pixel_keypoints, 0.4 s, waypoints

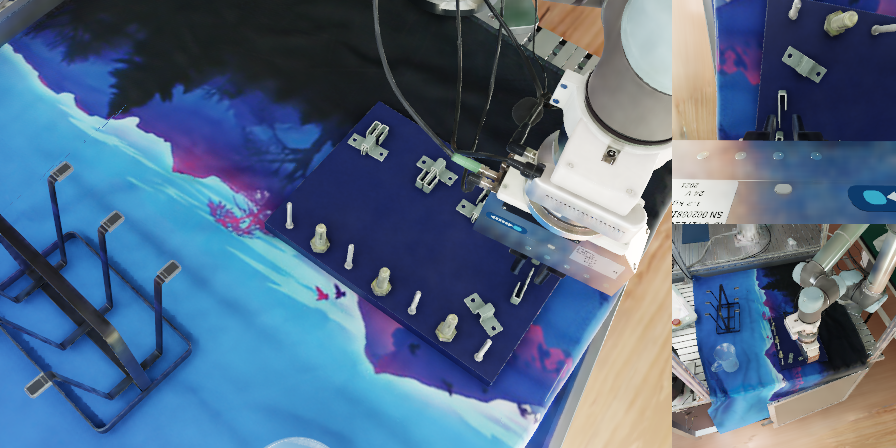R 207 48 759, -6 49 87, -88 -43 18, 18. Camera 725, 5 -49 -87

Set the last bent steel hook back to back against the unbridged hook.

R728498491708594492671567493
